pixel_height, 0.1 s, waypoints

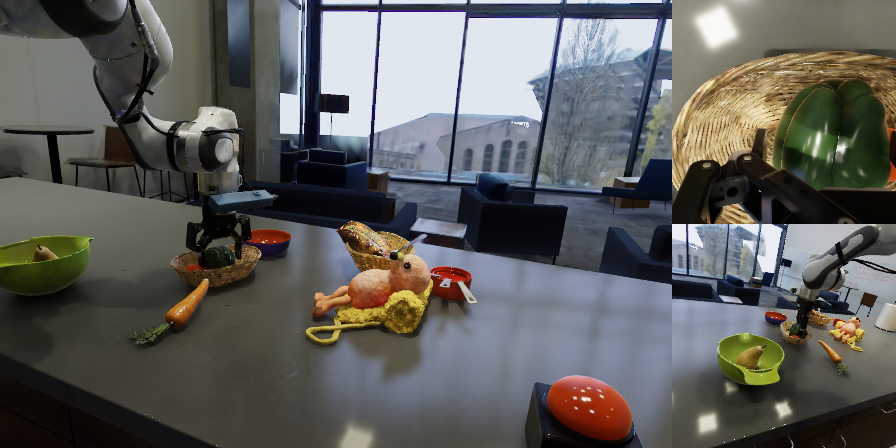R -253 355 926, -1 100 -1, -74 -1 -67, 88. Camera 400, 1 26 97, 100 -4 0

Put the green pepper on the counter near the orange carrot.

R220262049500501499500
